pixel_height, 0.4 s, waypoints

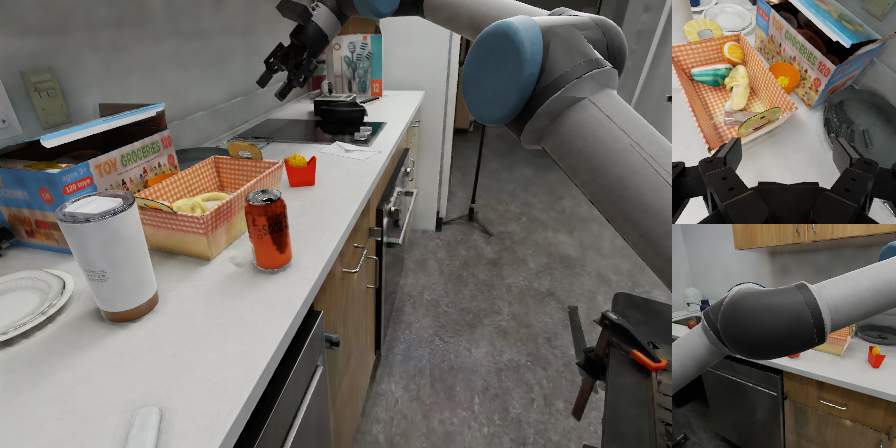R -145 130 865, -66 69 -29, -56 -19 81, 80. Camera 359, -2 47 88, 100 4 0

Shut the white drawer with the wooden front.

done
